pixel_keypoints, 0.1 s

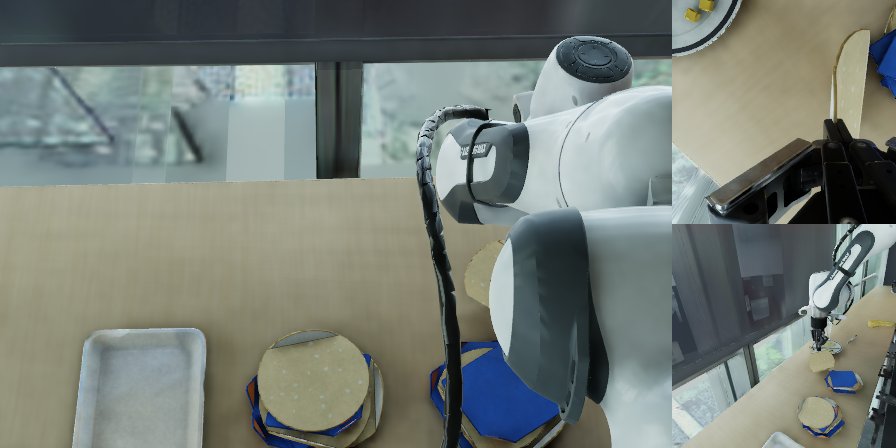R 232 31 1275, 0 54 84, -59 68 -44, 3. Camera 1211, 0 -53 -85

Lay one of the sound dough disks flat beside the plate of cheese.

R712453499699530498691546500
